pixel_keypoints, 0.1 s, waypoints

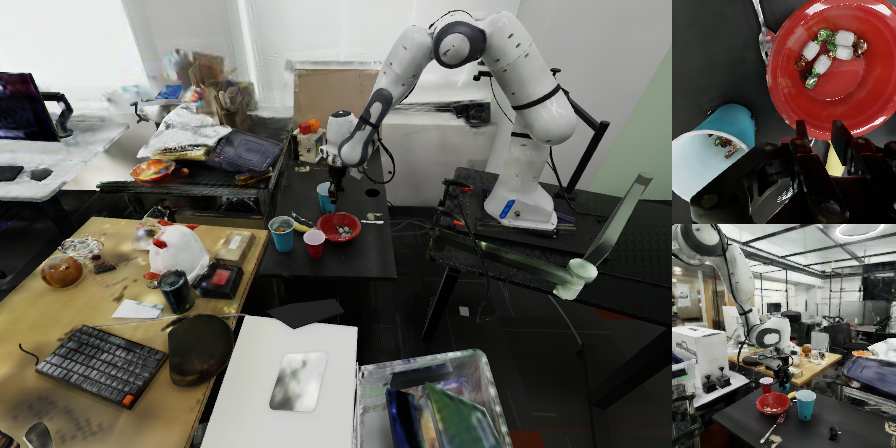R -5 -97 1327, -5 77 64, -25 61 -75, 23. Camera 926, 0 -76 -64

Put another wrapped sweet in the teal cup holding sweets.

R504431494506465498499475495
